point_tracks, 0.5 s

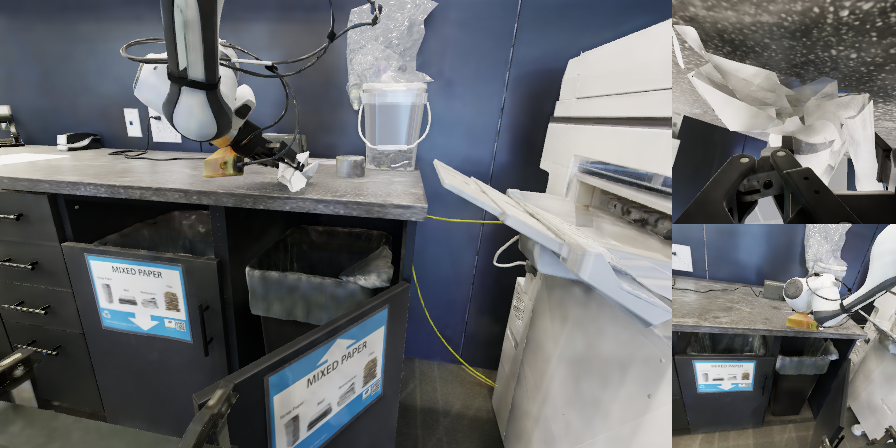R -103 -134 786, 65 35 67, -70 -7 72, 52. Camera 162, 2 -95 -31
0: (250.9, 141.8, 0.705)
1: (302.1, 167.0, 0.760)
2: (283.8, 168.6, 0.812)

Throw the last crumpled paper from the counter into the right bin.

0: (245.0, 124.7, 0.683)
1: (292.7, 152.7, 0.752)
2: (284.4, 153.9, 0.775)
